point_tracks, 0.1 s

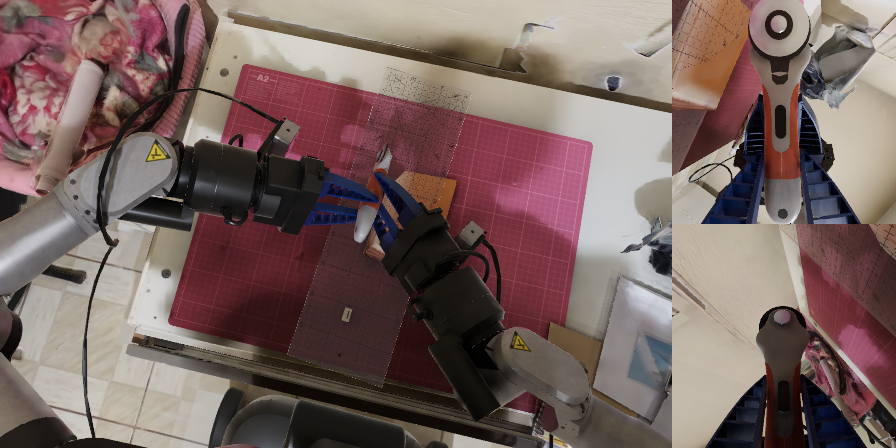R 53 -49 777, -47 -78 41, -34 59 73, 28. L 37 -21 746, 94 17 30, 34 -59 -73, 29. Camera 891, 1 -21 -98
0: (421.2, 259.1, 0.727)
1: (381.9, 176.9, 0.759)
2: (368.2, 199.0, 0.794)
10: (275.4, 191.3, 0.709)
11: (371.1, 196.5, 0.728)
12: (357.2, 219.2, 0.763)

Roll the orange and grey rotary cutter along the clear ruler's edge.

0: (421.9, 258.8, 0.727)
1: (378.3, 183.1, 0.768)
2: (372.6, 192.4, 0.783)
10: (275.4, 191.3, 0.709)
11: (374.1, 191.6, 0.721)
12: (354.5, 223.5, 0.771)
